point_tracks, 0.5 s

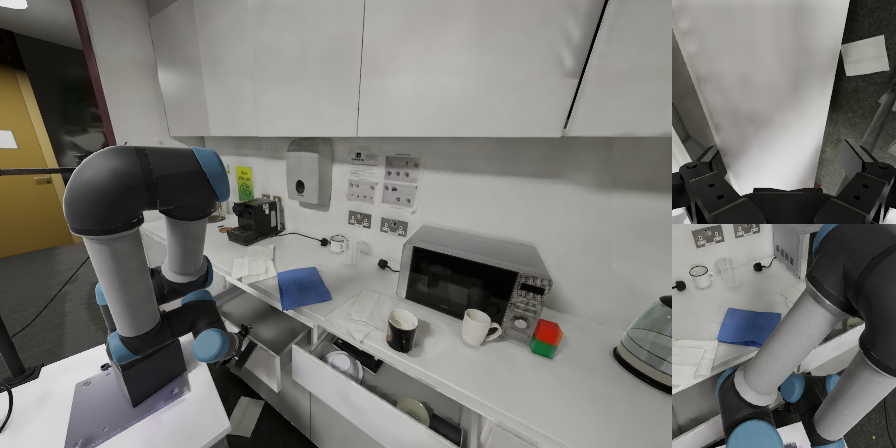R -351 441 812, -12 47 87, -47 75 -47, 85. Camera 585, 3 -95 -31
0: (229.6, 345.4, 0.707)
1: (248.8, 331.3, 0.837)
2: (229.2, 360.2, 0.787)

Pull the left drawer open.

0: (228.6, 345.5, 0.702)
1: (248.0, 331.3, 0.831)
2: (228.3, 360.5, 0.782)
